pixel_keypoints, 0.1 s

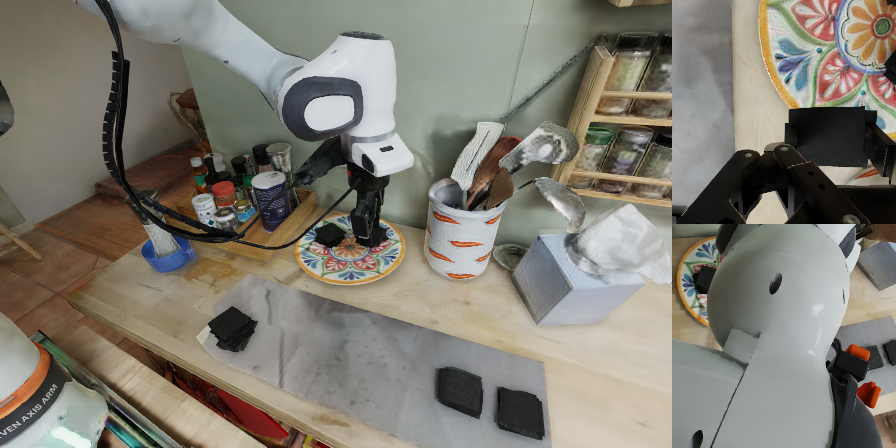R 67 18 651, 8 80 60, 36 -58 73, 53. Camera 524, -7 -81 -58

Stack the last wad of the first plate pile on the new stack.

R539434497535527506544503483
